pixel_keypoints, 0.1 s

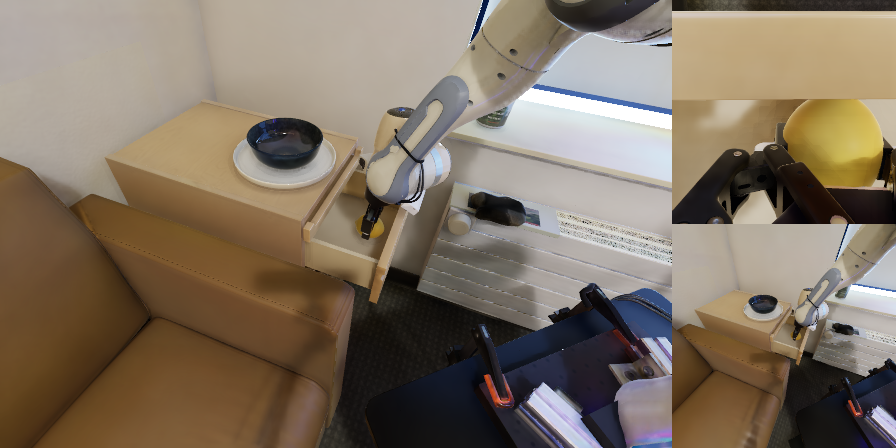R 93 15 900, -14 72 69, -39 60 -70, 59. Camera 487, 6 -71 -70

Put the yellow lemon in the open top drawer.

R539460519530500506526513538
